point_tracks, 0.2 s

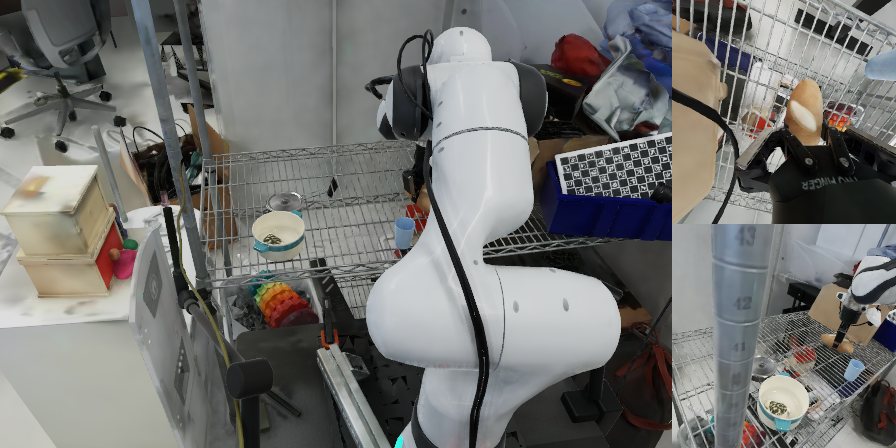R 229 -73 1359, 0 77 64, -86 32 -39, 52. Camera 858, 0 -76 -64
0: (429.0, 157.0, 1.282)
1: (434.4, 191.9, 1.373)
2: (412.5, 200.3, 1.345)

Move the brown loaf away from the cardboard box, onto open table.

0: (429.1, 158.0, 1.285)
1: (428.5, 195.0, 1.368)
2: (418.7, 198.8, 1.356)
